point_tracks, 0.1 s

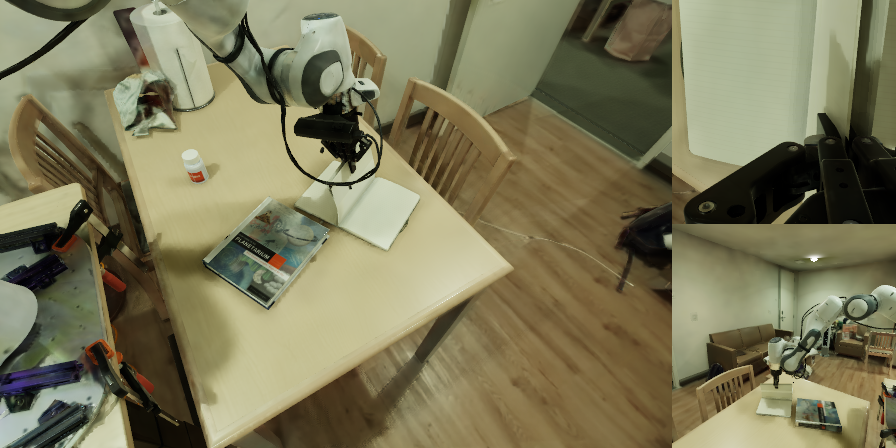R 38 -143 866, 19 68 71, -87 -22 44, 4. Camera 722, 1 -61 -79
0: (342.7, 125.3, 0.780)
1: (355.3, 167.9, 0.860)
2: (346.6, 166.4, 0.871)

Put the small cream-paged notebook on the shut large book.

0: (342.9, 121.9, 0.773)
1: (354.7, 165.2, 0.854)
2: (347.5, 164.0, 0.863)
